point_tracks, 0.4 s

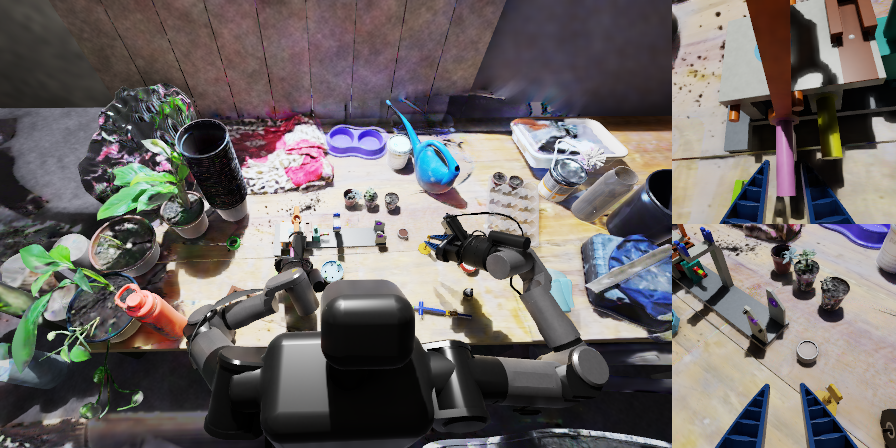R 298 52 1112, -53 -16 83, 73 -59 35, 23. L -152 119 1221, -20 -25 95, 97 10 23, 23. Camera 1154, 1 -51 -86
0: (461.9, 248.8, 1.012)
1: (426.1, 244.7, 1.104)
2: (434.8, 236.4, 1.119)
10: (295.4, 271.6, 1.107)
11: (298.4, 258.8, 1.226)
12: (286.0, 257.9, 1.216)

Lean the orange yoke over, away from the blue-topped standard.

0: (461.9, 248.9, 1.012)
1: (426.0, 244.7, 1.104)
2: (434.9, 236.4, 1.120)
10: (296.2, 274.8, 1.078)
11: (299.2, 261.2, 1.197)
12: (286.5, 260.3, 1.187)
